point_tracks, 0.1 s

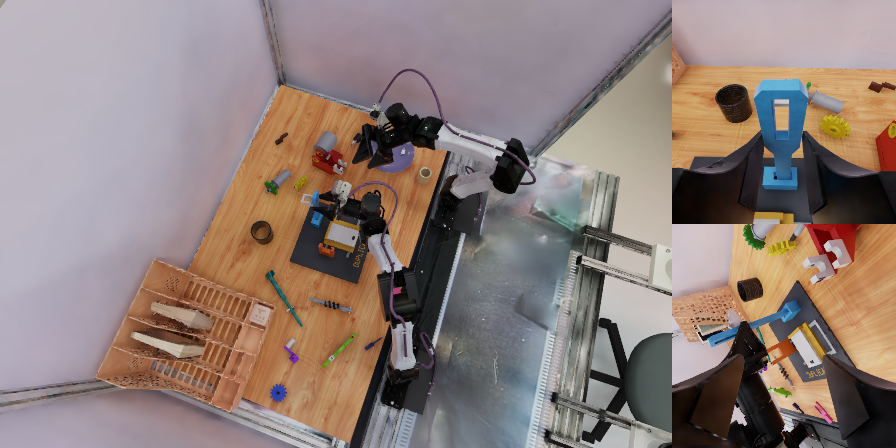R 87 -201 1273, -80 22 56, 58 5 81, 83. L -59 -68 1262, -96 -27 12, 30 -91 30, 34. Camera 1349, 0 -30 -95
0: (396.2, 148.8, 1.206)
1: (354.3, 158.1, 1.232)
2: (371.4, 164.0, 1.315)
10: (353.7, 212.7, 1.249)
11: (320.0, 195.0, 1.271)
12: (314.8, 210.1, 1.254)

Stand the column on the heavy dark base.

0: (396.2, 148.7, 1.206)
1: (354.2, 158.0, 1.231)
2: (371.5, 163.9, 1.316)
10: (353.7, 212.7, 1.249)
11: (320.6, 193.4, 1.272)
12: (314.2, 211.8, 1.252)
